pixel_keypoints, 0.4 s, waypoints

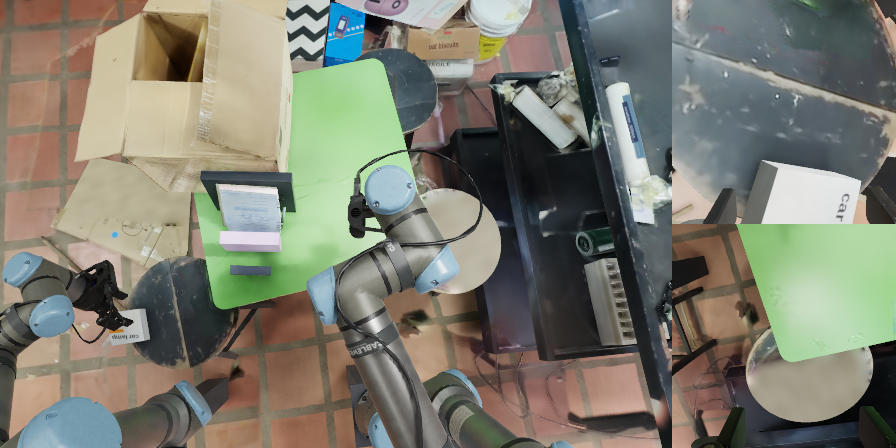R 149 14 917, 21 21 96, 3 -98 20, 75. L -567 235 1140, 34 45 82, 45 69 -57, 85. Camera 1270, 5 -21 -98

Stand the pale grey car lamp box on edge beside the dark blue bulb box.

R564491500567543499567476501 L217604554266633507264610536
